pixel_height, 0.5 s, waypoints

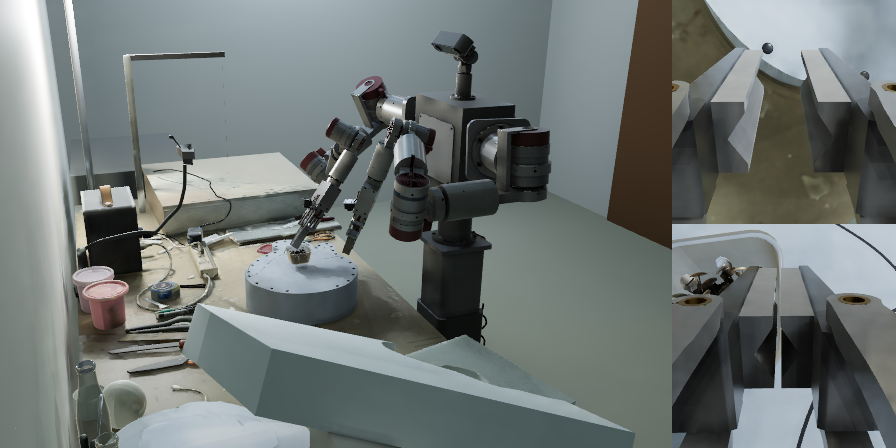R -117 735 1854, -53 78 -33, -33 17 93, 2. L 35 675 1678, -30 94 18, 27 -10 96, 17. Camera 895, 0 34 94, 100 0 0

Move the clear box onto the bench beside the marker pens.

R236248167501439499498 L349246220500500500501
